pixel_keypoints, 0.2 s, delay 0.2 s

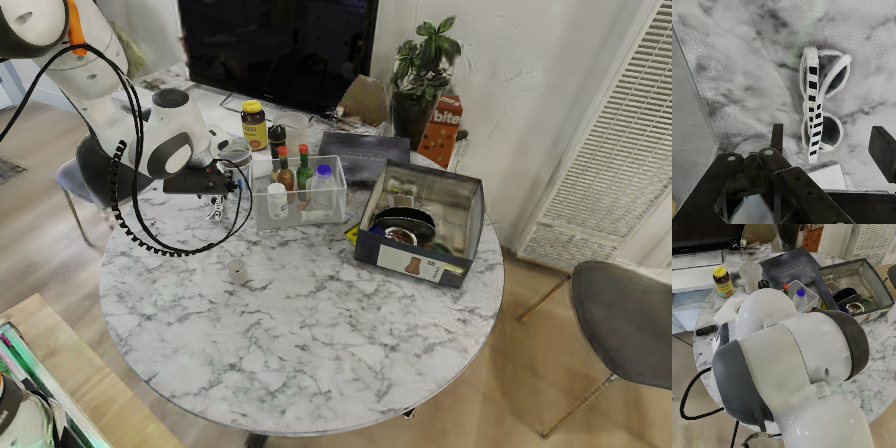R -338 -80 1025, -4 49 87, -100 -2 -4, 66. Camera 735, 3 -71 -70

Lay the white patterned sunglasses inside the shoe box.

R372427534392464531372465529
